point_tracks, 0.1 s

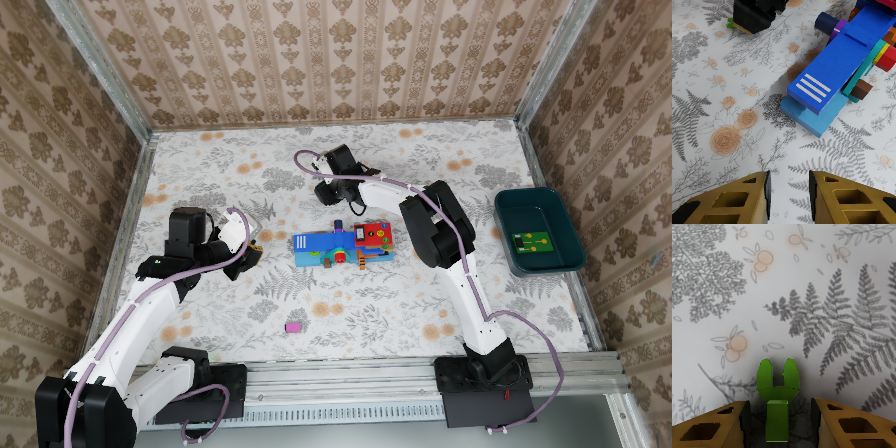R -24 -98 1117, -38 -5 92, 79 -54 29, 32. L -179 50 885, 56 -12 82, 69 62 -38, 21. Camera 939, -2 -49 -87
0: (344.6, 187.4, 1.006)
1: (319.9, 193.7, 1.109)
2: (334.9, 183.9, 1.125)
10: (209.8, 257.2, 0.786)
11: (260.1, 252.8, 0.877)
12: (248.7, 240.9, 0.892)

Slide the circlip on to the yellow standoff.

0: (344.6, 187.4, 1.006)
1: (324.6, 190.6, 1.114)
2: (330.3, 186.9, 1.120)
10: (209.8, 257.2, 0.786)
11: (260.0, 252.7, 0.877)
12: (248.8, 241.1, 0.892)
